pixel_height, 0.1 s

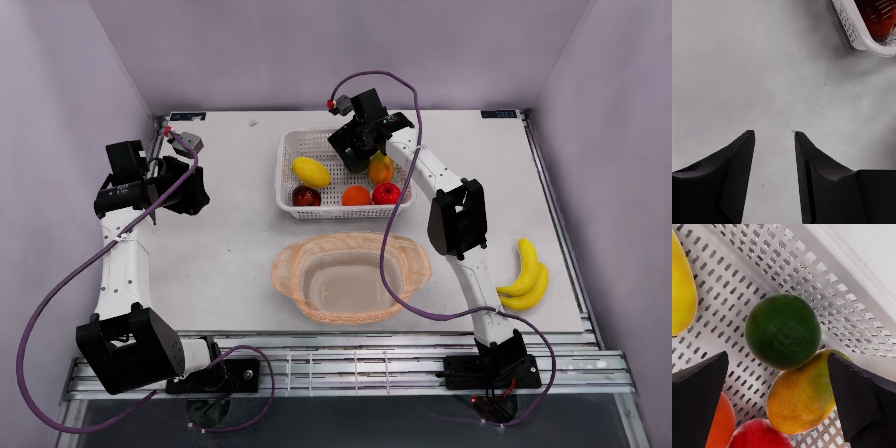R 40 863 719, -33 77 54, 75 -13 65, 81. L -314 744 508, 31 65 69, 91 -1 -41, 35. Camera 959, -2 86 50, 100 2 0

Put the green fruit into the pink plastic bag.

R357154088504501502501 L198195215500500500499
